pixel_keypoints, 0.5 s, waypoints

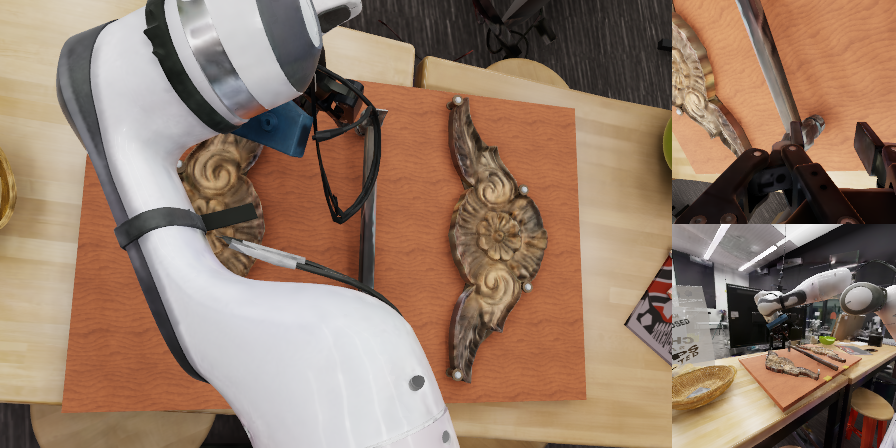R -9 -133 623, 30 26 92, -84 -37 38, 44. Camera 732, 24 -13 -96

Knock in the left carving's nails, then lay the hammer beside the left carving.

R461293522542342494495343513
